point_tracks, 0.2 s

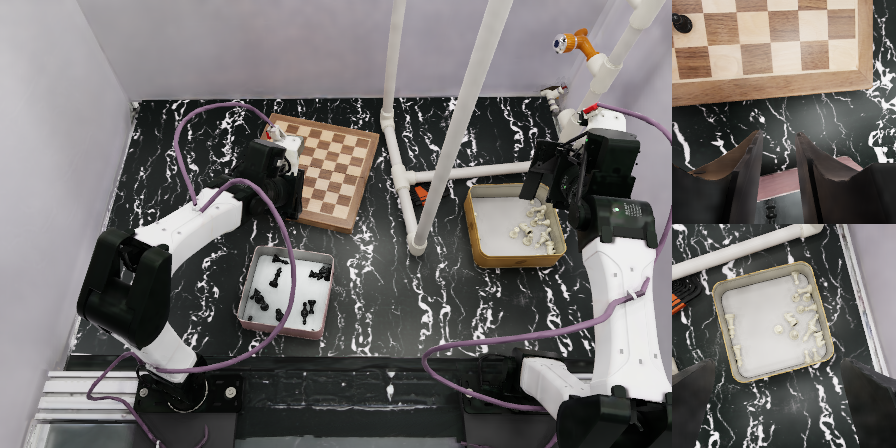R 386 -65 838, 21 -38 90, 97 18 -15, 92. L -90 -39 1019, 34 -13 93, 93 21 -31, 24. Camera 969, -1 -51 -86
0: (577.1, 210.6, 0.730)
1: (527.2, 180.4, 0.846)
2: (594.8, 191.7, 0.830)
10: (266.0, 211.2, 0.907)
11: (302.6, 207.5, 1.012)
12: (283.6, 203.4, 1.026)

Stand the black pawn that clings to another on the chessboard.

0: (577.0, 210.6, 0.730)
1: (527.0, 180.3, 0.846)
2: (594.6, 191.5, 0.830)
10: (273.9, 214.0, 0.894)
11: (302.9, 223.7, 1.006)
12: (282.6, 221.4, 1.015)
